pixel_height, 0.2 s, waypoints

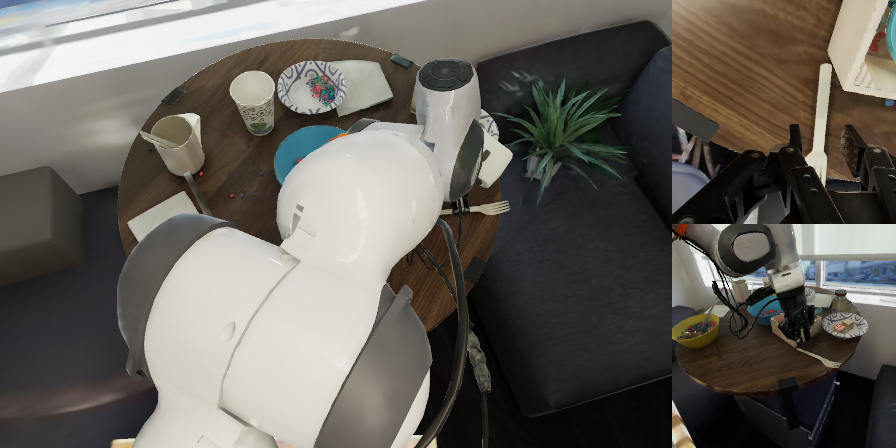R 220 805 451, 25 97 0, -5 1 100, 35. Camera 861, 0 89 45, 100 0 0

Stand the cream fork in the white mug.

R457208018501499499501
